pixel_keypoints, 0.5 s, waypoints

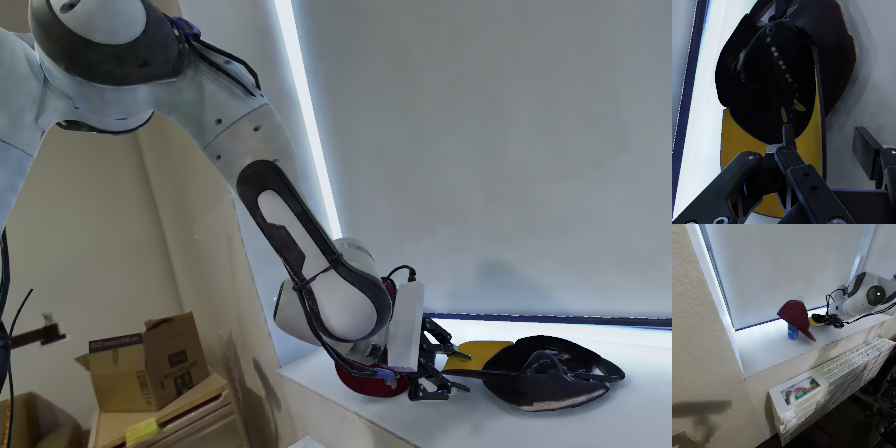R 221 260 580, 90 40 16, -25 78 -58, 46. Camera 362, -26 -96 1

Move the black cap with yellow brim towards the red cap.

R526644480590655478587707482
